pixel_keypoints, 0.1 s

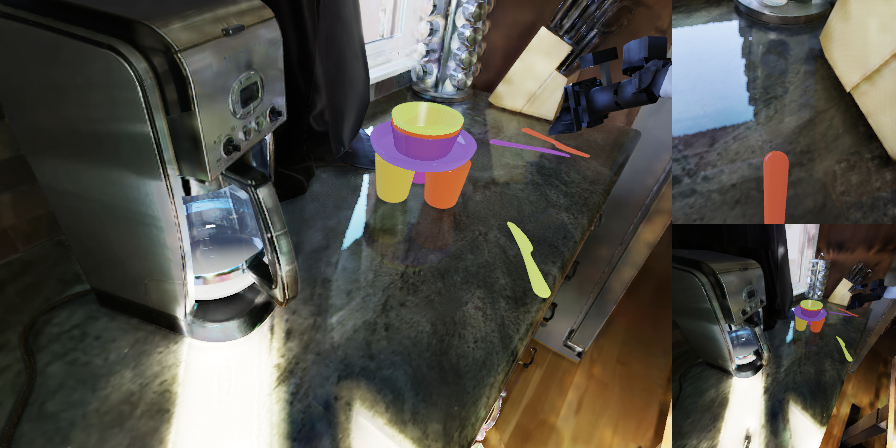R 523 -220 938, -47 -2 88, 84 -33 43, 44. Camera 411, 2 -80 -60

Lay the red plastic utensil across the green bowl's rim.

R771356513710376514727368513
